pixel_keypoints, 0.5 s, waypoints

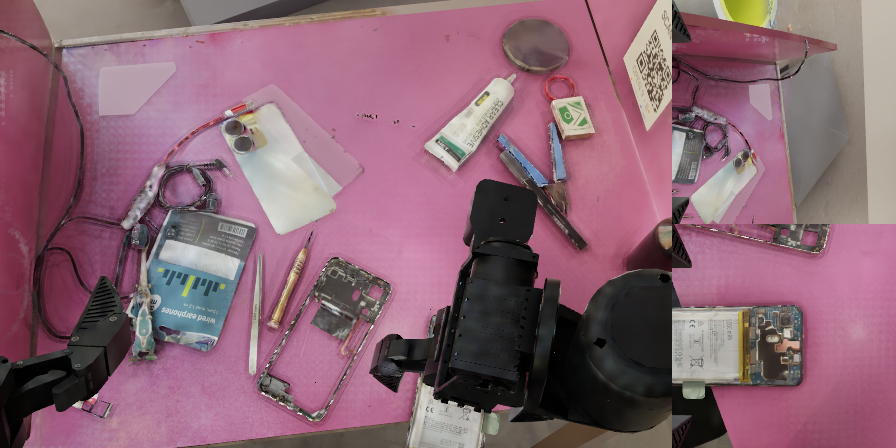R 111 164 723, -1 42 91, 97 23 -9, 104. L -218 37 549, 3 -49 87, 100 4 -1, 108. Camera 773, 0 -42 -91

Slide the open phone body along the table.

R639690572567718561672758562
